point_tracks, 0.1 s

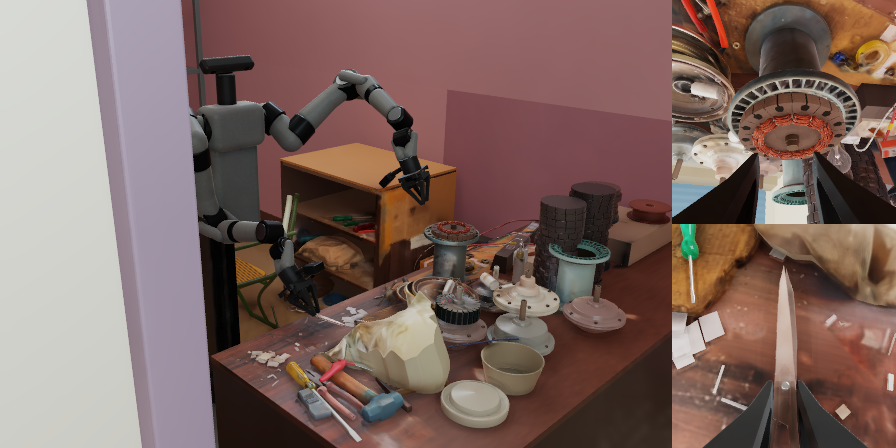R -58 232 1743, 57 81 -13, -58 29 -76, 15. L 261 -73 1948, 37 91 16, 43 -33 84, 33. Camera 871, 0 -94 -34
0: (289.4, 273.8, 1.758)
1: (318.3, 308.2, 1.756)
2: (310.4, 313.3, 1.730)
10: (409.0, 162.2, 1.928)
11: (426.0, 196.9, 1.970)
12: (420.4, 202.1, 1.925)

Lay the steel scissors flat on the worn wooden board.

0: (308.8, 267.5, 1.765)
1: (337.5, 301.6, 1.762)
2: (333.7, 304.5, 1.745)
10: (409.0, 162.2, 1.928)
11: (426.0, 196.9, 1.970)
12: (420.4, 202.2, 1.925)
